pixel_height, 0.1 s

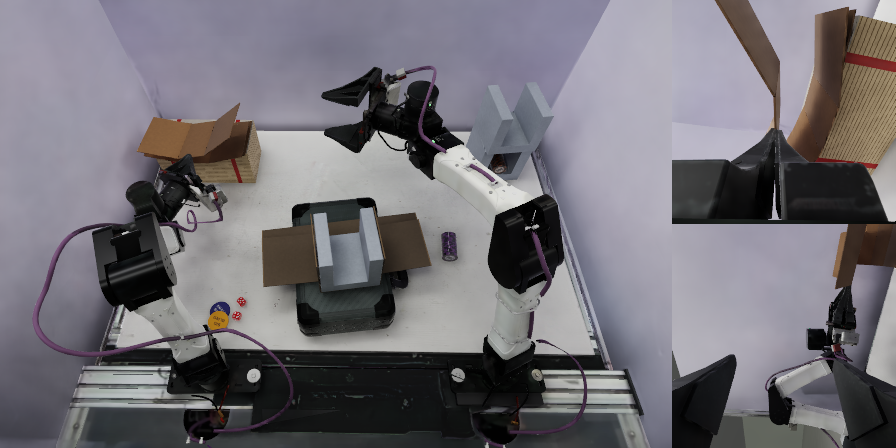R -23 577 637, -90 0 44, 0 100 0, 91. L -371 745 668, 40 -2 92, 19 98 -6, 1. Camera 949, -2 84 54, 100 2 0

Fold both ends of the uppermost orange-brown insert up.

R331113371500500500501 L194151261493503464499
